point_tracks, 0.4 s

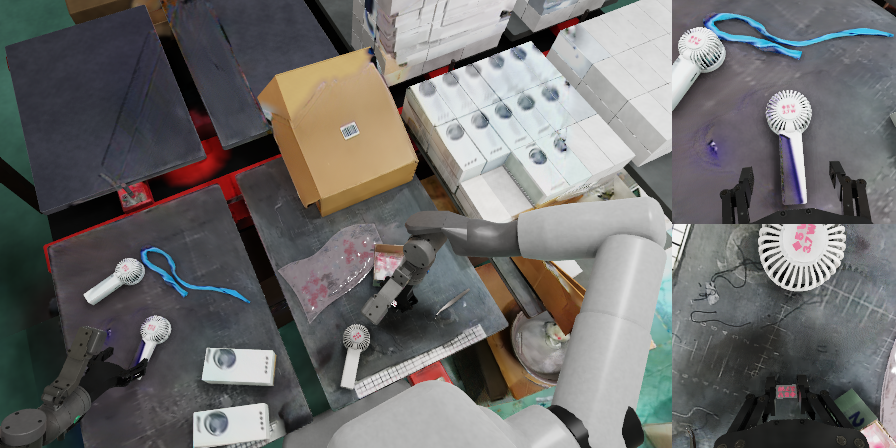R 131 188 1053, -16 59 79, -77 -58 28, 20. L -436 278 936, 18 -23 96, 96 26 -12, 72. Camera 1043, 0 -43 -90
0: (406.6, 278.9, 0.958)
1: (398.8, 309.7, 1.047)
2: (385.2, 299.0, 1.059)
10: (84.8, 391.6, 0.822)
11: (146.4, 364.6, 0.931)
12: (106.3, 351.5, 0.942)

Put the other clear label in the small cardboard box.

0: (408.4, 276.8, 0.945)
1: (400.5, 308.2, 1.035)
2: (386.9, 297.5, 1.046)
10: (84.8, 391.7, 0.822)
11: (146.4, 364.6, 0.931)
12: (106.3, 351.6, 0.942)
